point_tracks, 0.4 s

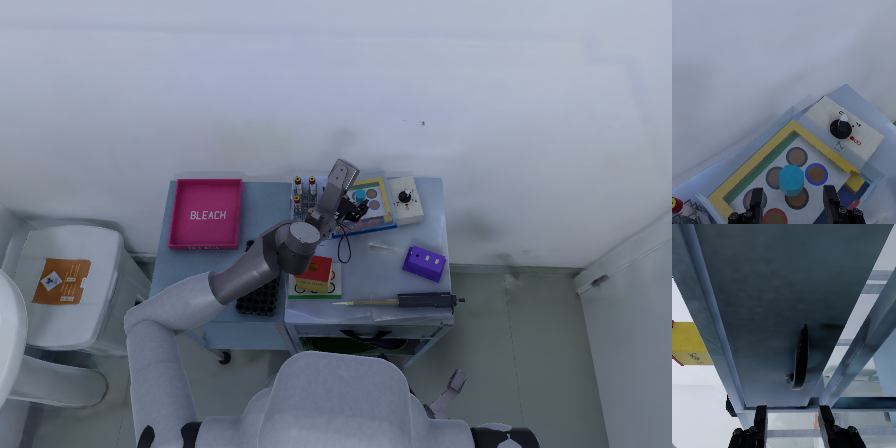R 116 339 1178, -58 -73 36, 4 41 91, 41. L 42 -60 1089, 46 -39 80, 83 52 -23, 48. Camera 1134, 0 -40 -92
0: (413.3, 402.7, 1.135)
1: (383.3, 358.7, 1.150)
2: (382.0, 362.4, 1.205)
10: (329.3, 217.6, 0.993)
11: (366.7, 205.4, 1.081)
12: (341.8, 190.4, 1.096)

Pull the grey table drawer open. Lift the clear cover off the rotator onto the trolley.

0: (408.1, 398.4, 1.146)
1: (379.1, 354.5, 1.161)
2: (377.6, 358.4, 1.216)
10: (329.5, 217.8, 0.993)
11: (366.7, 205.6, 1.081)
12: (341.9, 190.6, 1.097)
